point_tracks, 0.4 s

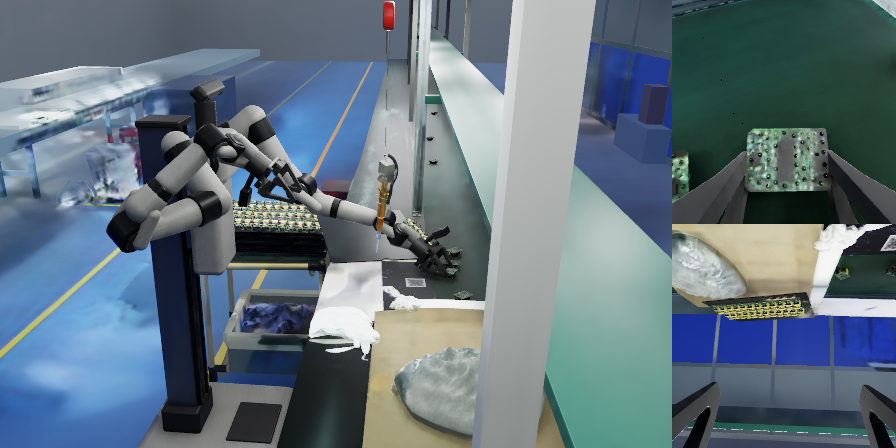R -103 -75 1521, 78 62 12, 12 -33 94, 89. L 344 146 1892, 73 65 -22, -51 29 -81, 47. Camera 804, 0 -94 -34
0: (255.7, 163.1, 1.507)
1: (290.1, 200.1, 1.470)
2: (298.1, 187.6, 1.572)
10: (418.3, 245.8, 1.919)
11: (443.9, 275.3, 1.865)
12: (451.7, 267.6, 1.919)

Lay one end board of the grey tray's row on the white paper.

10: (418.5, 245.5, 1.916)
11: (443.3, 275.8, 1.857)
12: (452.7, 266.9, 1.920)
